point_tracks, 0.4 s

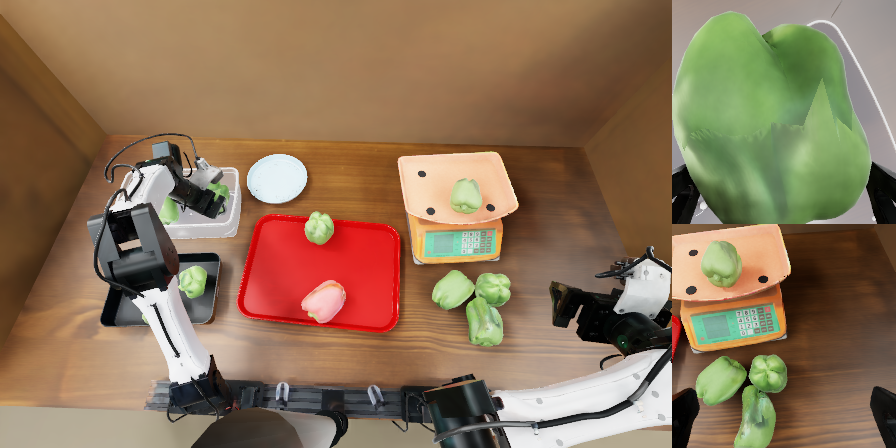R 415 113 545, 9 -36 93, 99 11 -5, 95. L -360 -55 944, 16 21 96, 90 36 -23, 91. Camera 845, 0 -48 -88
0: (642.9, 342.4, 0.433)
1: (551.0, 287.9, 0.548)
2: (623.0, 296.4, 0.542)
10: (185.2, 192.1, 0.828)
11: (226.3, 211.9, 0.931)
12: (194.5, 198.2, 0.956)

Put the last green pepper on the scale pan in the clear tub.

0: (642.8, 342.4, 0.434)
1: (550.6, 287.9, 0.548)
2: (623.1, 296.3, 0.542)
10: (174.3, 181.2, 0.741)
11: (220.8, 197.1, 0.854)
12: (184.2, 179.5, 0.867)
